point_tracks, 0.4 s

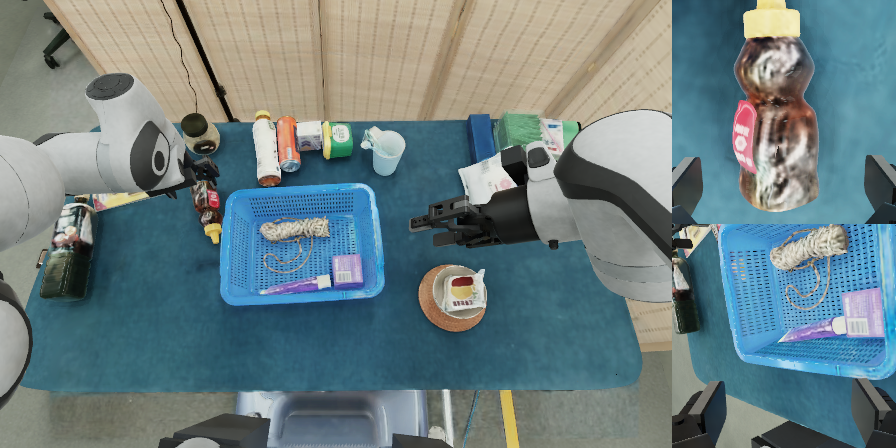R 148 13 558, -73 19 66, 68 34 65, 65. L -335 -81 827, 1 39 92, -95 29 -11, 85. Camera 834, -1 -38 -92
0: (509.0, 216.8, 0.479)
1: (415.2, 223.2, 0.530)
2: (442.4, 240.9, 0.585)
10: (171.1, 161.5, 0.716)
11: (171.3, 195.8, 0.821)
12: (215.7, 183.3, 0.832)

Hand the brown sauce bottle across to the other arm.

0: (492.1, 203.5, 0.461)
1: (396.8, 212.2, 0.512)
2: (426.5, 231.2, 0.568)
10: (171.1, 161.4, 0.716)
11: (171.3, 195.7, 0.821)
12: (215.7, 183.3, 0.832)
